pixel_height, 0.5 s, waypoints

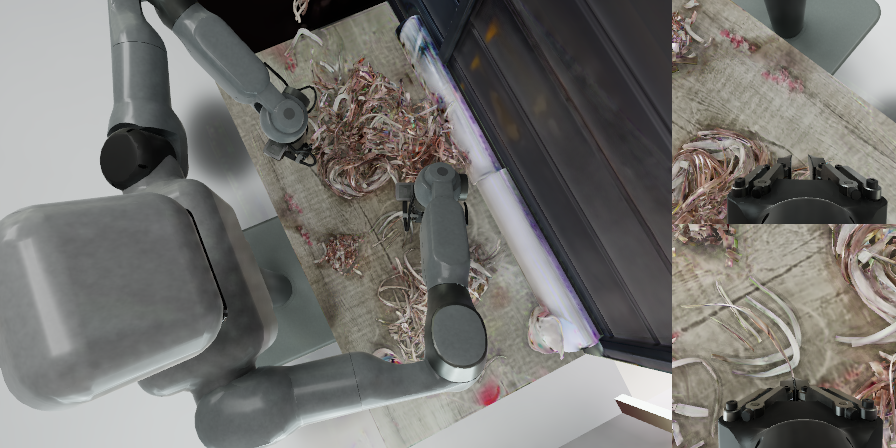R 212 1170 226, 1 100 0, 1 0 100, 2. L -106 1086 357, 0 100 0, -89 0 46, 20. Camera 1220, 0 99 16, 100 0 0

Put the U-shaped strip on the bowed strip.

R412212029501502500498 L297158134500500500501
